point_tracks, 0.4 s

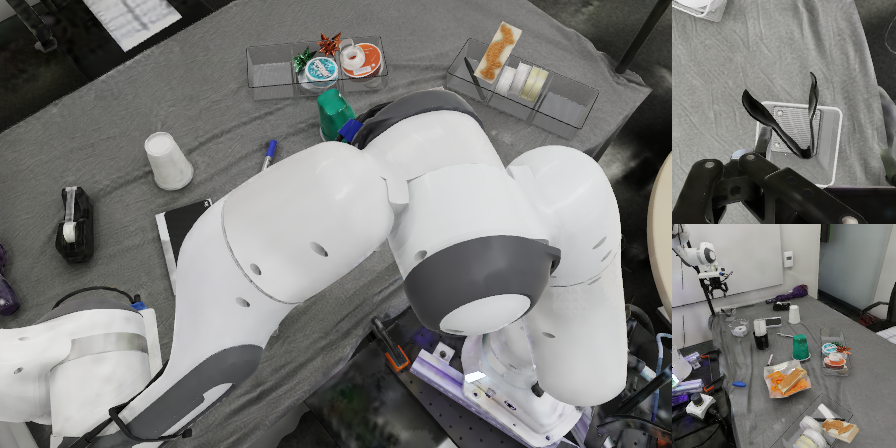R -279 267 830, 20 38 90, 24 87 -42, 84. Camera 1055, -1 -45 -89
0: (104.9, 393.1, 0.722)
1: (147.8, 367.1, 0.852)
2: (154.8, 436.7, 0.808)

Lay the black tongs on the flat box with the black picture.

0: (95.7, 391.5, 0.722)
1: (139.9, 365.3, 0.852)
2: (148.9, 434.1, 0.808)
